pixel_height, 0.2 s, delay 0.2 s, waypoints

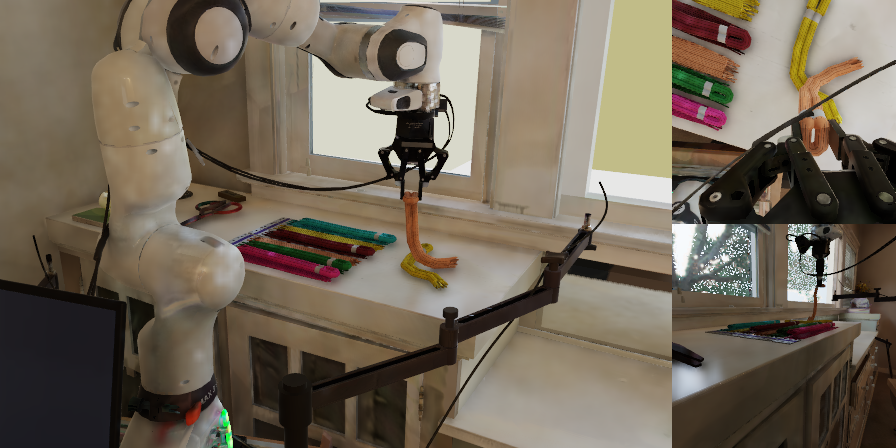R 150 339 1216, -1 100 1, 99 1 -15, 30. Camera 513, 0 32 95, 100 -1 0

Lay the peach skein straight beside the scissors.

R419137276498444499470
